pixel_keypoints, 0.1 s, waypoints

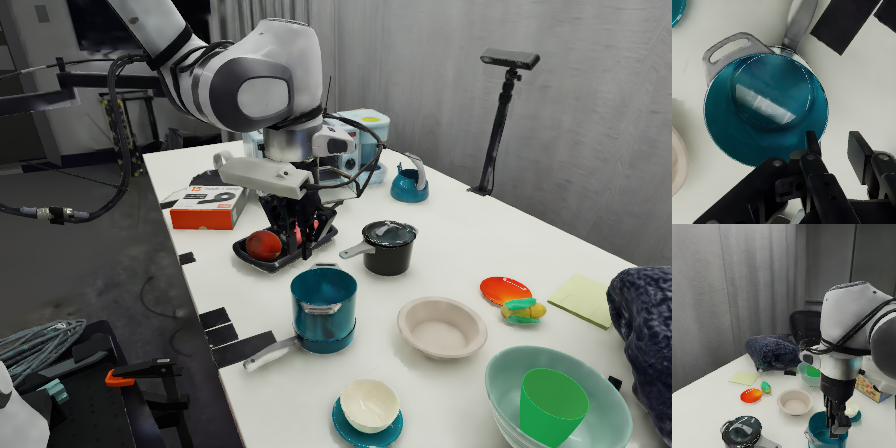R -62 43 686, 0 88 47, -86 -24 45, 28. Camera 519, 0 -88 -47

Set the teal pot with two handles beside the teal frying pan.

R458480528474580524449565527
